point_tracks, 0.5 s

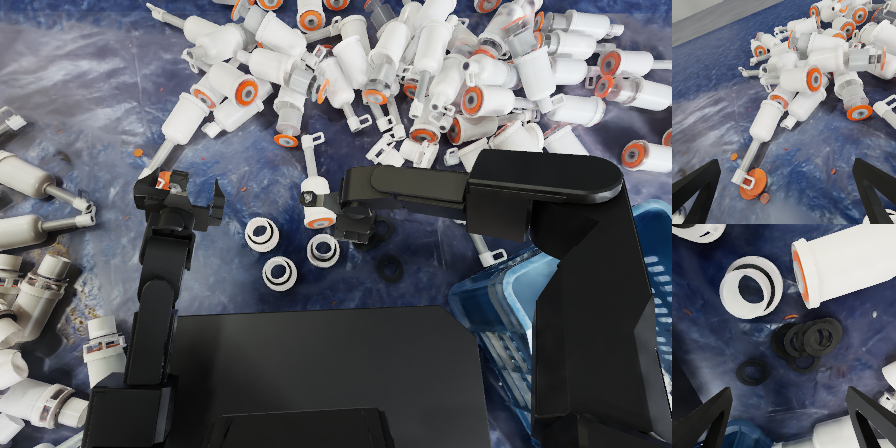R 34 -13 810, -4 27 96, 12 -96 27, 84. L -278 -83 702, -6 -79 61, 94 16 30, 99. Camera 955, 5 -26 -96
0: (356.9, 199.6, 0.694)
1: (349.2, 241.3, 0.796)
2: (354.3, 195.5, 0.824)
10: (174.0, 230.9, 0.628)
11: (220.0, 185.8, 0.720)
12: (152.3, 173.2, 0.684)

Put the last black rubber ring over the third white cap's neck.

0: (357.0, 198.4, 0.692)
1: (348.7, 240.5, 0.794)
2: (353.9, 194.4, 0.822)
